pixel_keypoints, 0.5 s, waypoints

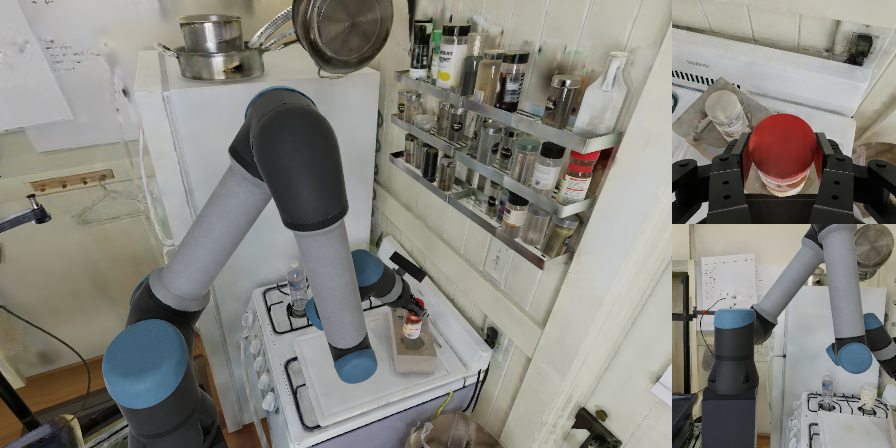R 201 211 974, 53 43 73, 58 44 -69, 41. Camera 999, 0 -84 -54

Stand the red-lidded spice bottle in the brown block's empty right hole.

R561624547576637529582644558
